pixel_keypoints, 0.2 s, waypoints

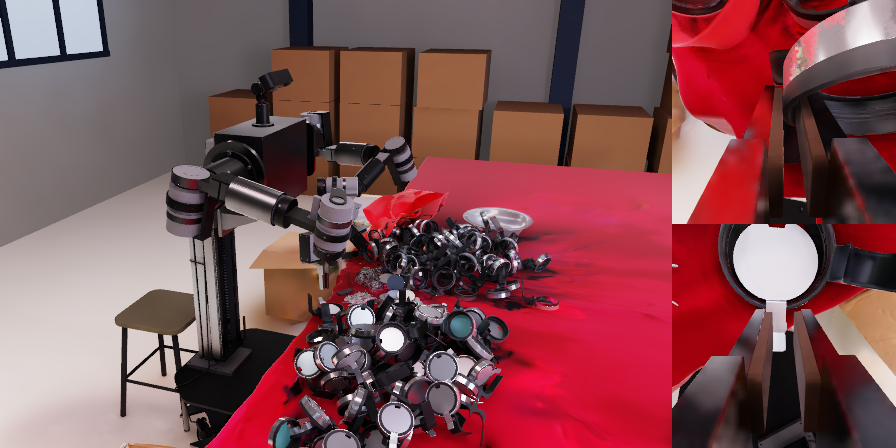R -35 181 1762, 3 98 18, -75 14 -65, 9. L 95 80 2132, 41 49 77, 51 57 -64, 5. Camera 856, 0 -94 -34

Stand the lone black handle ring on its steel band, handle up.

R487532500493589502484593498 L513509500527535502525531498
